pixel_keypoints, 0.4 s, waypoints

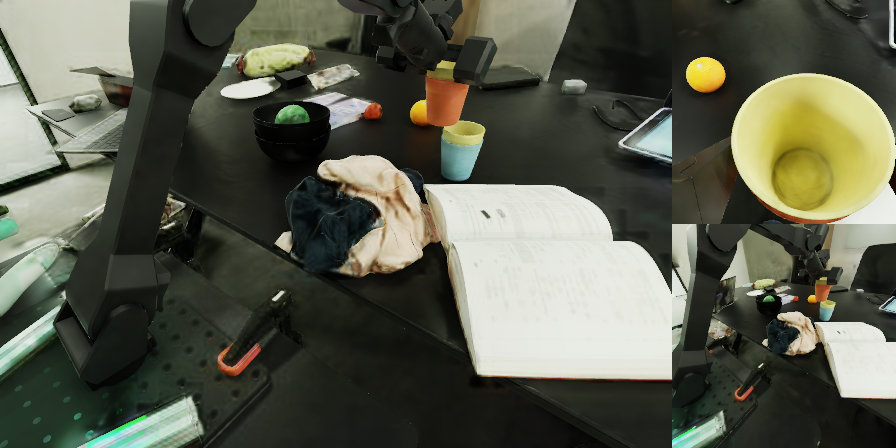R 190 -258 636, 58 9 81, 73 39 -57, 74. Camera 374, -2 -81 -59

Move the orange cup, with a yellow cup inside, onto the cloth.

R489237454501281467546291487
